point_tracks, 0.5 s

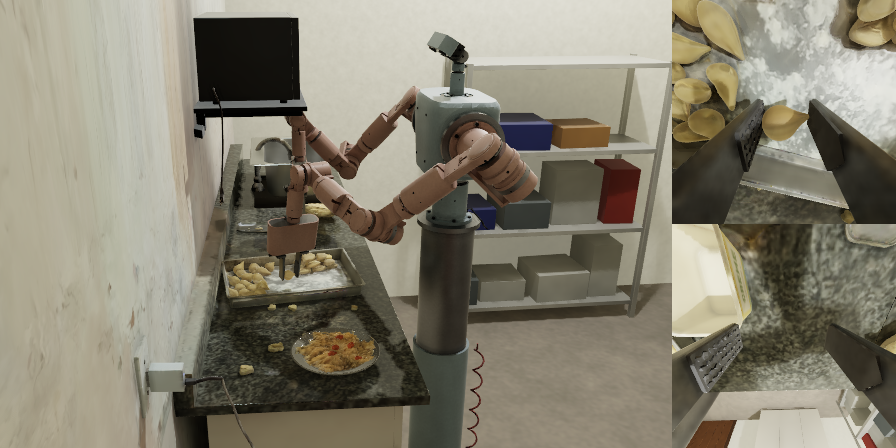R -123 -48 2312, 2 93 36, -9 -35 93, 82. L -140 149 1954, -10 87 48, 89 -14 44, 39. Camera 863, 0 -94 -34
0: (300.0, 177.9, 2.269)
1: (301.9, 215.3, 2.265)
2: (300.6, 205.7, 2.359)
10: (292.0, 239.2, 1.897)
11: (298.2, 271.9, 1.968)
12: (280.0, 275.4, 1.941)

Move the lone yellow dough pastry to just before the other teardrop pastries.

0: (300.1, 177.9, 2.269)
1: (301.9, 215.3, 2.265)
2: (300.6, 205.7, 2.359)
10: (288.0, 246.1, 1.938)
11: (288.9, 273.7, 2.024)
12: (273.5, 278.7, 1.989)
